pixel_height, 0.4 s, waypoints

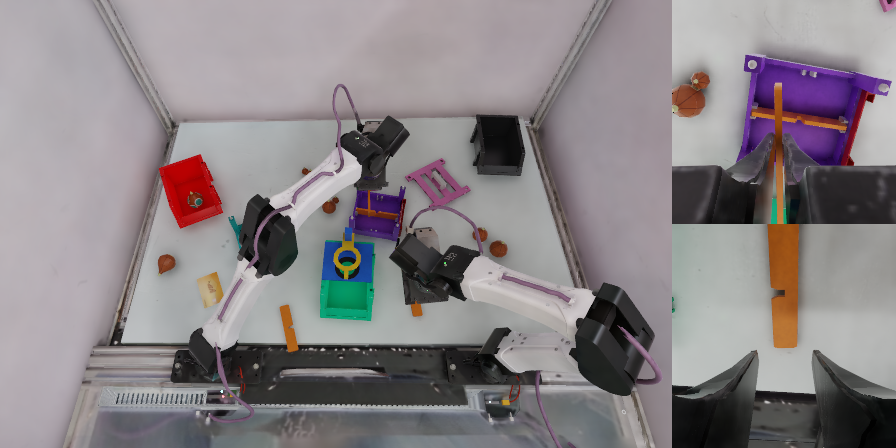R 168 895 324, -3 93 37, 100 -1 9, 39. L 60 841 594, 4 85 53, 100 -3 -2, 4. Camera 968, -2 87 50, 100 3 0

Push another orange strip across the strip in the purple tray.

R420295073499500501501 L378198066499520503496
